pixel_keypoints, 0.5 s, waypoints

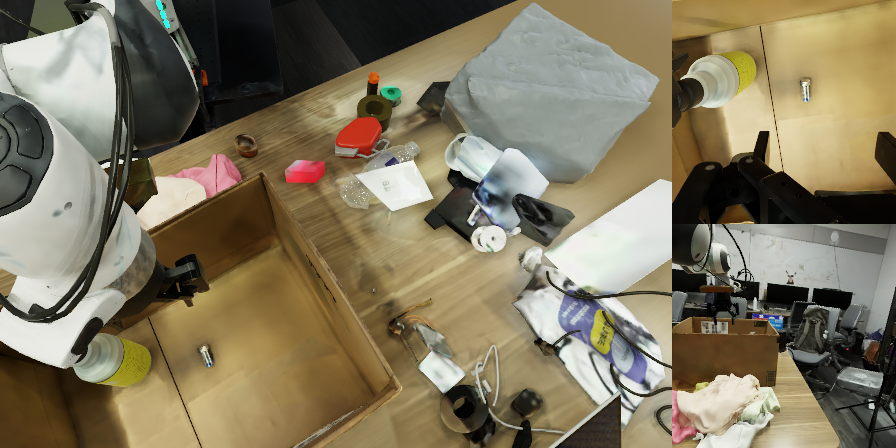R -223 106 531, -11 42 90, 92 -30 26, 75. Camera 797, 0 -45 -89

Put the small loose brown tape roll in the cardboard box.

R301381553297469555368454533
